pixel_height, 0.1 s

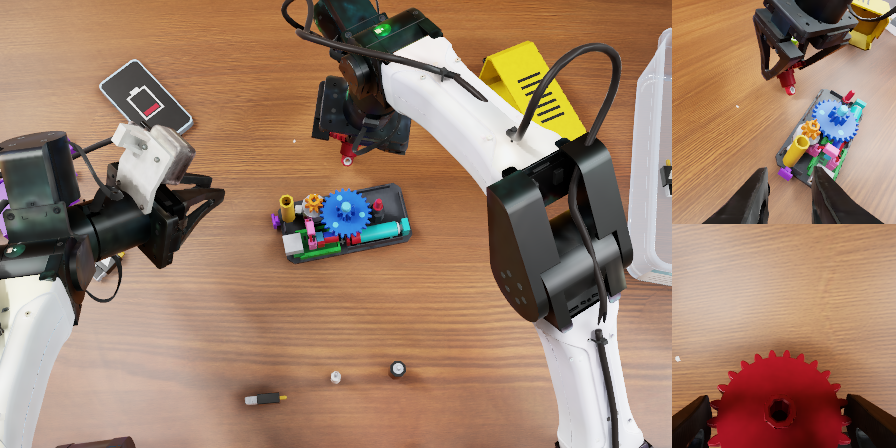R 34 858 399, -13 99 11, 98 15 -12, 63. L -126 753 284, 69 51 51, 68 -23 -70, 19. Camera 906, 1 95 31, 100 -1 0

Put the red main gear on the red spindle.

R350129080500509520458 L232188150494507482501
